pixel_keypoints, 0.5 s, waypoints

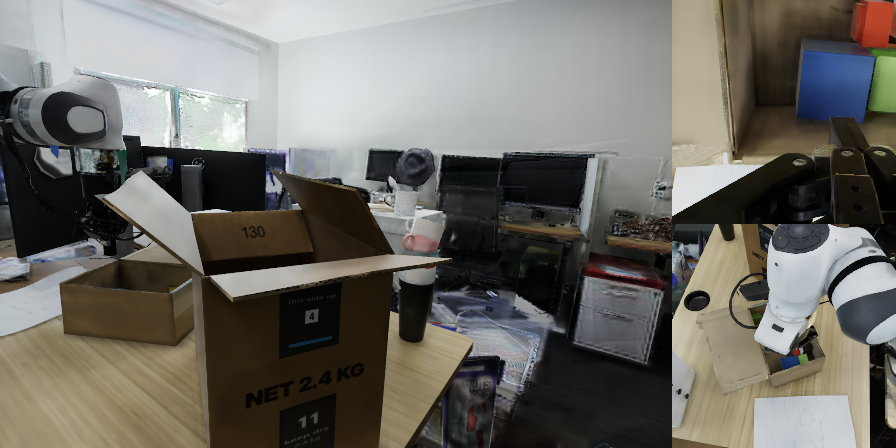R -485 56 757, -6 97 24, -15 23 -96, 0. Camera 382, 5 -98 -20

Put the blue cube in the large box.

R270454496279536493271540493
